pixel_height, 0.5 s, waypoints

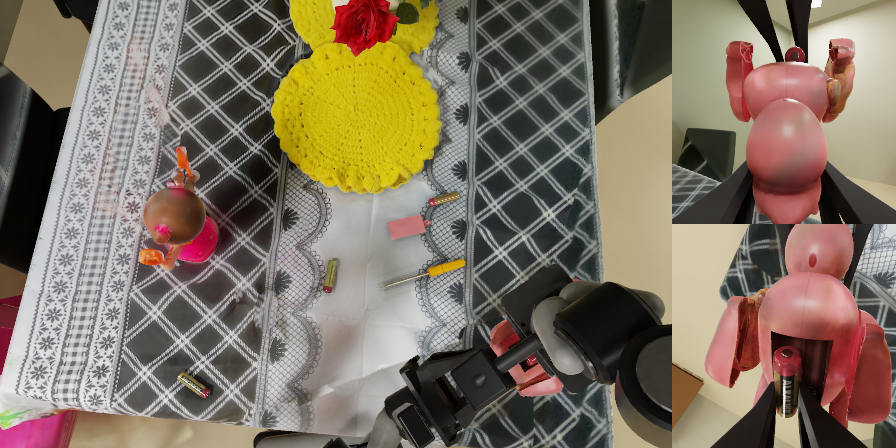R 260 555 38, 32 94 -10, -47 25 85, 13. L 217 635 19, 75 -47 47, 54 0 -84, 36. Base. Camera 804, 5 96 28, 100 -5 0

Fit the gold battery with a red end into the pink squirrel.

R549345245500500500487 L490364169500500500464 B500500501
